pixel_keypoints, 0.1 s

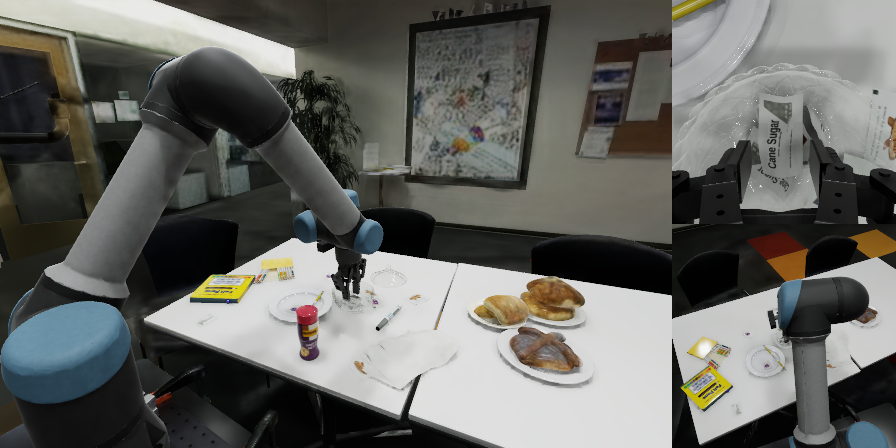R 44 200 974, 8 94 34, 65 -31 69, 37. Camera 527, -3 -96 -29

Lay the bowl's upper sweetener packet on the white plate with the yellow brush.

R512548502508610498522595505
